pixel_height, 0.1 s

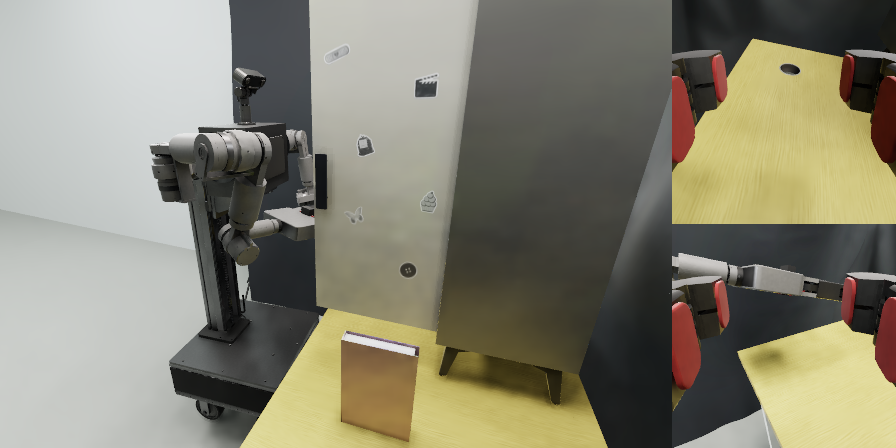R 18 383 1146, 69 12 72, 72 7 -69, 106. L 395 516 1326, 89 34 -30, -27 -12 -96, 106. Base. Head 0 34. Camera 707, 0 34 94, 100 0 0

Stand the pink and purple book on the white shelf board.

R328219315498494501500 L427231191 B500500500 E500499
